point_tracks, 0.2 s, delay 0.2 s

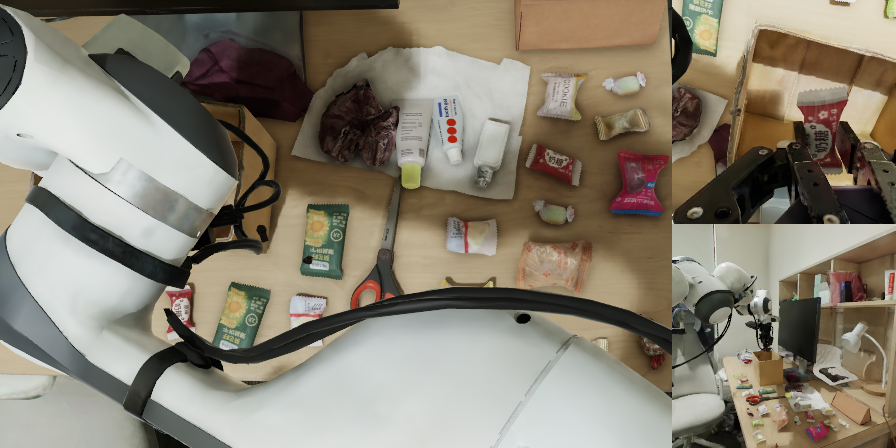R -174 -55 713, 6 9 99, -98 17 4, 28. Camera 868, -15 -17 -97
0: (118.9, 145.4, 0.593)
1: (185.8, 164.8, 0.712)
2: (138.7, 173.2, 0.714)

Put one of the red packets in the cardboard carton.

0: (124.3, 147.1, 0.606)
1: (191.8, 166.6, 0.724)
2: (145.2, 173.9, 0.727)
